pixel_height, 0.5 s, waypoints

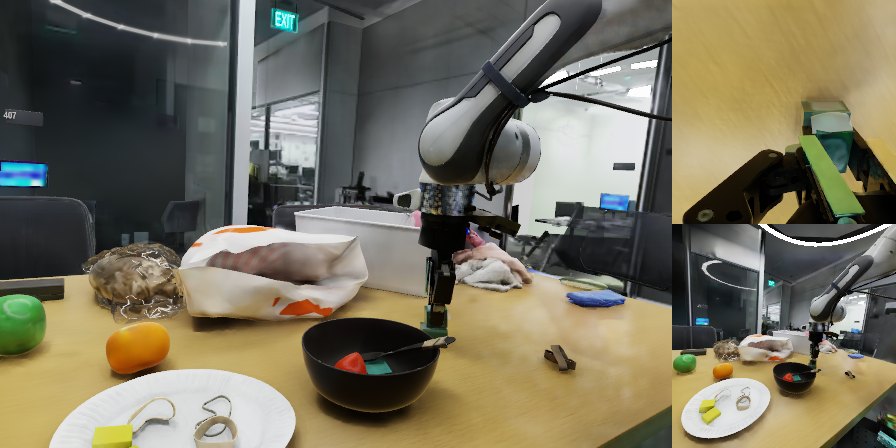R 180 230 684, 0 100 -1, -8 -1 -100, 23. Camera 279, 1 13 99, 100 -6 0

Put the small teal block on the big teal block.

R435314050500500500519
